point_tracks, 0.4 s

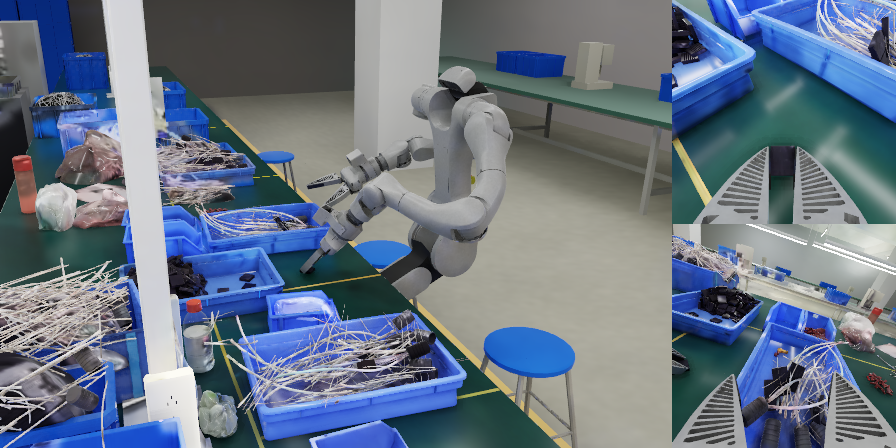R -66 -95 2156, -88 46 -14, -41 -58 70, 118. L -89 133 1964, -59 63 51, 42 -31 85, 32. Camera 821, 0 -94 -34
0: (347.2, 180.8, 2.172)
1: (324.9, 207.7, 2.107)
2: (309.2, 185.8, 2.204)
10: (329.8, 243.0, 1.902)
11: (311.5, 263.3, 1.986)
12: (303.9, 269.3, 1.941)

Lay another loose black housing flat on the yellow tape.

10: (329.8, 243.1, 1.902)
11: (312.7, 262.4, 1.993)
12: (302.8, 270.3, 1.935)
